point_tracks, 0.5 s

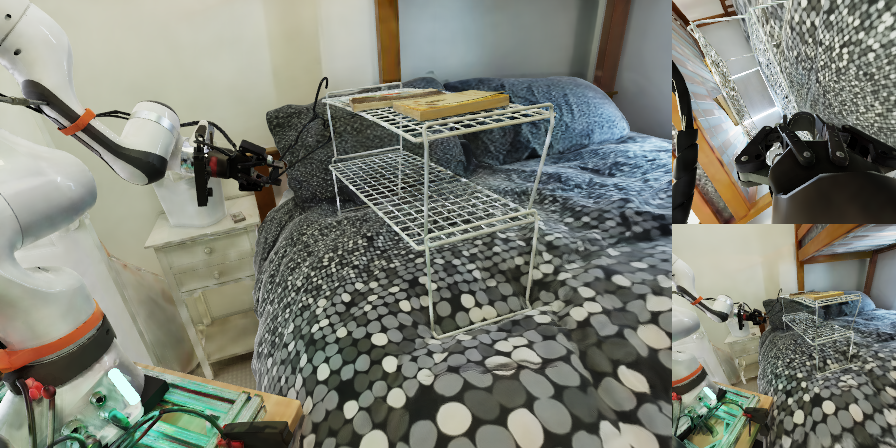R -140 -122 891, 98 18 10, -19 67 72, 51. Camera 475, -13 -89 -43
0: (228.1, 164.1, 0.880)
1: (279.4, 162.0, 0.866)
2: (277.0, 184.5, 0.917)

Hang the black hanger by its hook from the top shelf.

0: (234.8, 171.1, 0.889)
1: (284.9, 175.7, 0.891)
2: (283.7, 185.1, 0.913)
